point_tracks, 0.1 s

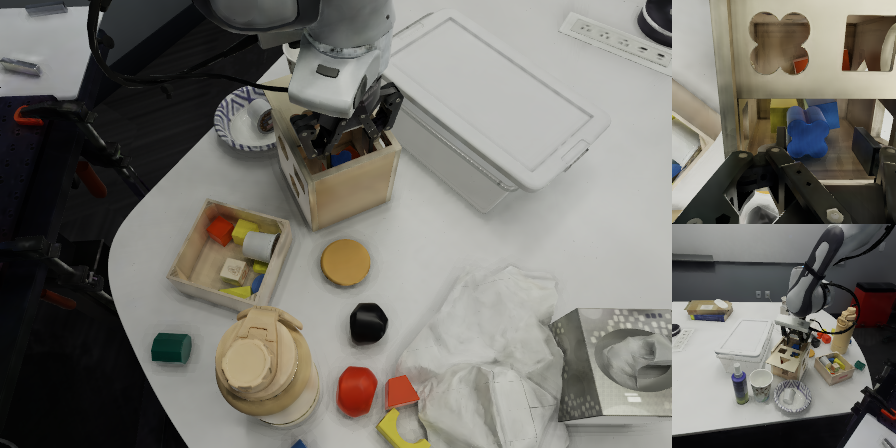R 15 -98 600, 1 46 89, 91 -37 18, 58. Camera 612, 0 -46 -89
0: (347.7, 90.8, 0.493)
1: (321.1, 163.6, 0.593)
2: (372.0, 144.3, 0.606)

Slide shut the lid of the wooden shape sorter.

0: (339.9, 48.5, 0.463)
1: (312.1, 133.2, 0.561)
2: (365.0, 113.4, 0.577)
